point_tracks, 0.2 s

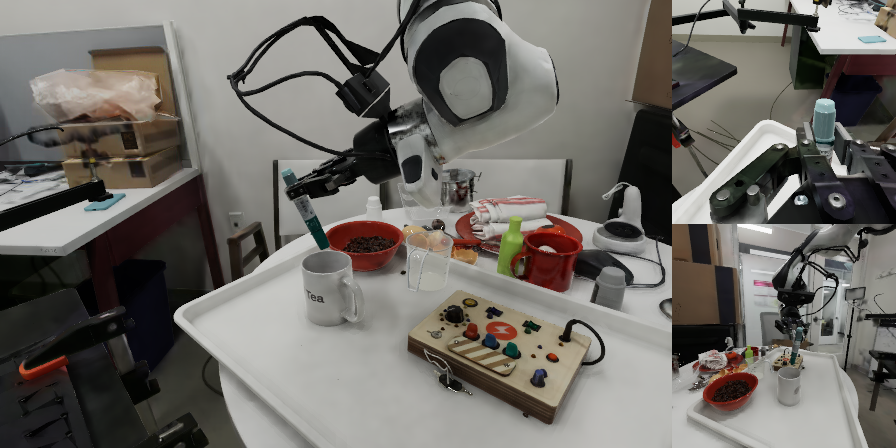R -57 -50 579, -84 31 44, 28 -45 85, 22. Camera 403, -6 -92 -39
0: (369.0, 158.5, 0.525)
1: (291.4, 195.4, 0.561)
2: (302.0, 184.3, 0.597)

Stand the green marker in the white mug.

0: (373.6, 165.3, 0.541)
1: (297.5, 190.7, 0.584)
2: (302.9, 186.4, 0.601)
